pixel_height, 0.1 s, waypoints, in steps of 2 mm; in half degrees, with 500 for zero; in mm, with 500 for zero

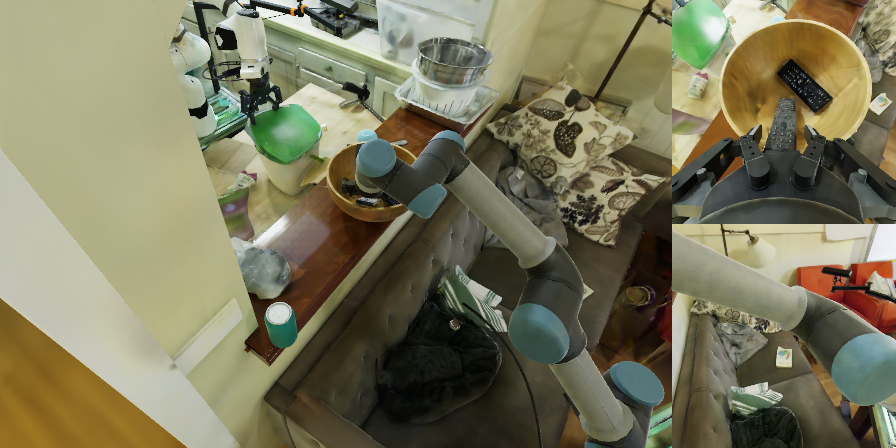R 82 827 764, 1 89 45, 99 6 -14, 66. Camera 1726, 0 78 63, 100 0 0

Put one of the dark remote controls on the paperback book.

R367199441497501500499
